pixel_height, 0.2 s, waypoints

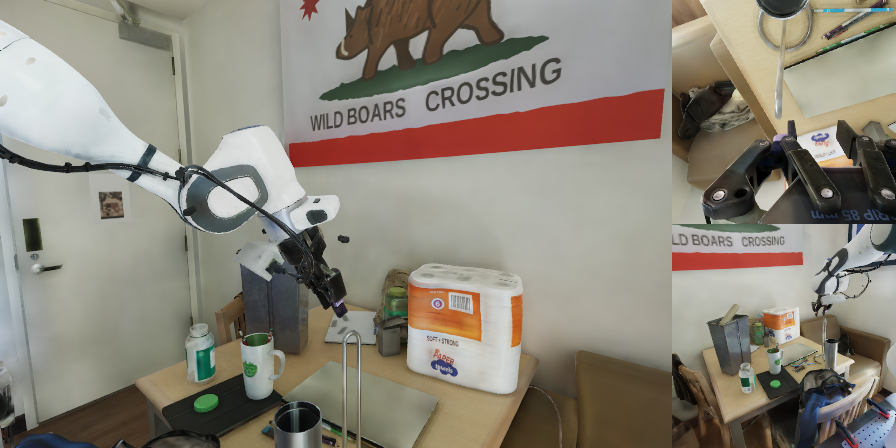R -9 220 594, 37 90 22, -52 0 86, 46. Camera 569, 0 11 99, 100 2 0

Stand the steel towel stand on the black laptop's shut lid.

R331305358503502496499
